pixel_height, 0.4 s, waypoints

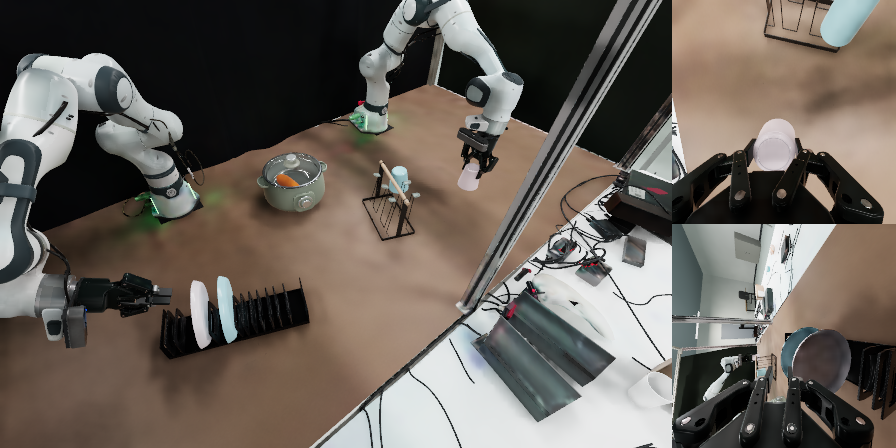R -406 679 416, 88 42 24, -40 91 -14, 27. L 519 759 1010, -9 99 -7, -50 2 87, 64. Camera 913, 0 72 70, 100 0 0

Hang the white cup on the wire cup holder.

R164291243503499503501 L452164235502498502460
